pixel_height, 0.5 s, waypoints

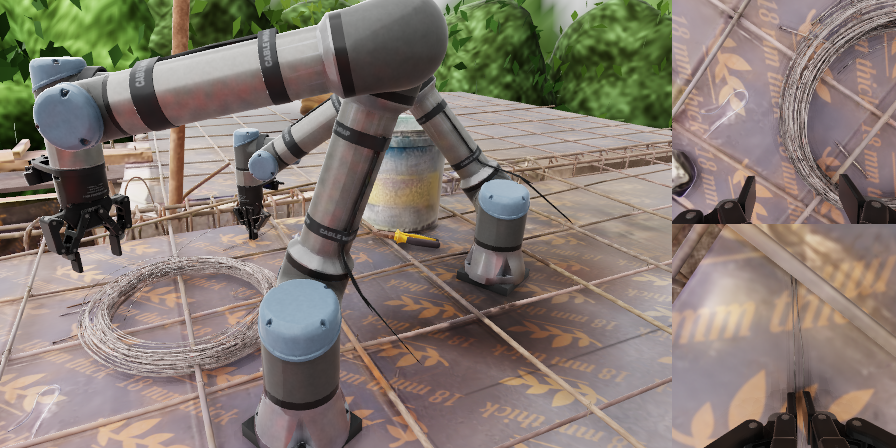R -253 588 1329, 0 100 0, 86 0 -51, 9. L -404 365 716, 0 100 0, 51 0 86, 70. Camera 600, 0 38 92, 100 0 0

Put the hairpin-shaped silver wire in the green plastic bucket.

R245225056489500508491 L098261235500499500501
